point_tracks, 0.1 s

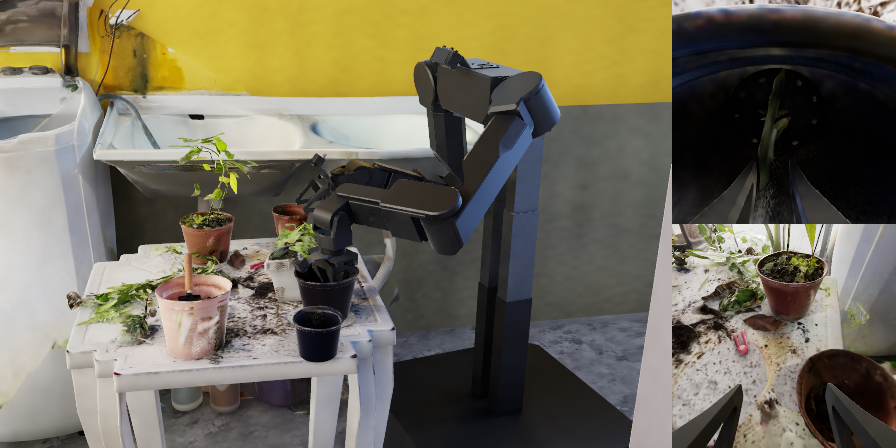R -87 -52 2123, -85 50 -14, -34 -34 88, 65. L -4 145 1779, 3 94 35, -65 -24 72, 26. Camera 805, 0 -94 -34
0: (341.8, 182.2, 2.139)
1: (308.3, 209.6, 2.085)
2: (298.7, 199.6, 2.160)
10: (332.3, 238.9, 1.737)
11: (327.6, 285.7, 1.795)
12: (340.9, 291.9, 1.762)

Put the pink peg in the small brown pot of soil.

0: (331.4, 184.0, 2.113)
1: (300.3, 215.6, 2.070)
2: (291.4, 207.6, 2.124)
10: (331.4, 225.0, 1.685)
11: (325.0, 272.1, 1.749)
12: (338.9, 279.4, 1.716)
